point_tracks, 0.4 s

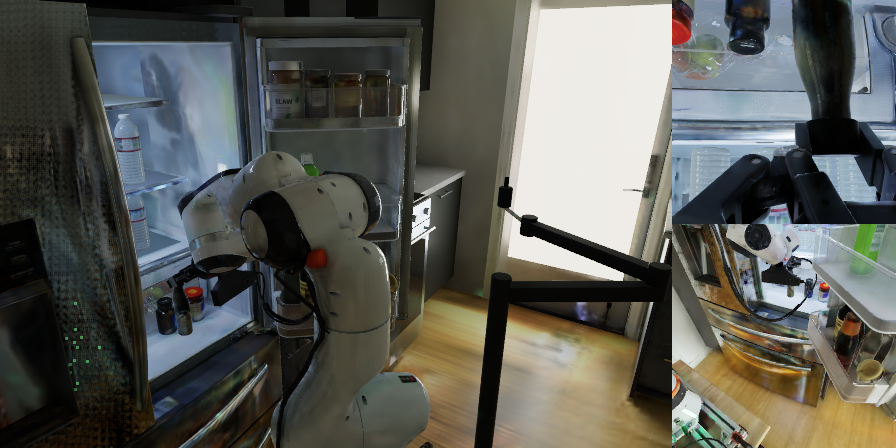R -410 144 1237, -75 37 55, -47 29 -84, 32. Camera 789, 0 -94 -34
0: (205.1, 265.2, 1.171)
1: (184.1, 276.2, 1.258)
2: (169.2, 283.9, 1.215)

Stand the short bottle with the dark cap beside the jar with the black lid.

0: (188.0, 267.4, 1.206)
1: (164.0, 280.8, 1.279)
2: (158.2, 283.9, 1.262)
